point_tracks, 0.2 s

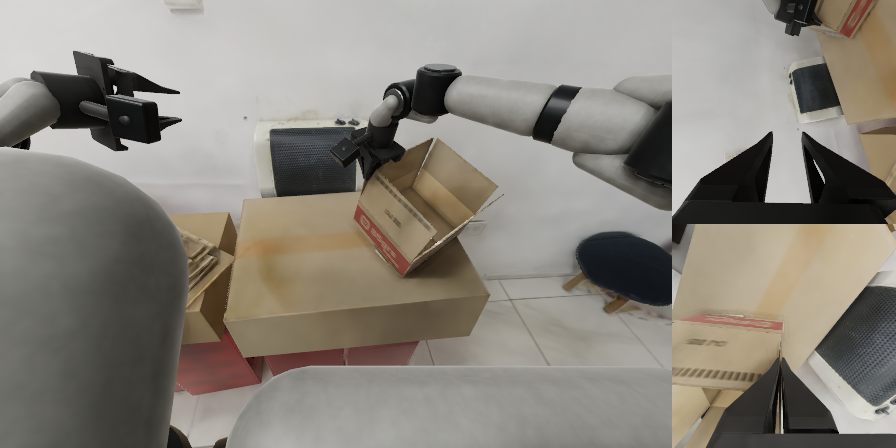R 72 -110 617, -14 64 75, -61 -65 44, 2. L -241 -173 397, 52 -31 80, -18 87 46, 34. Base. Camera 548, 1 -71 -70
0: (382.2, 127.1, 0.526)
1: (371.1, 178.2, 0.612)
2: (364.6, 172.6, 0.622)
10: (62.1, 101.7, 0.302)
11: (172.5, 125.0, 0.410)
12: (168.9, 85.0, 0.385)
base: (0.000, 0.000, 0.000)

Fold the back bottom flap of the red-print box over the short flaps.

0: (376.9, 129.0, 0.538)
1: (367.8, 179.7, 0.621)
2: (361.9, 174.9, 0.631)
10: (60.1, 100.6, 0.301)
11: (171.0, 124.4, 0.409)
12: (167.4, 83.9, 0.384)
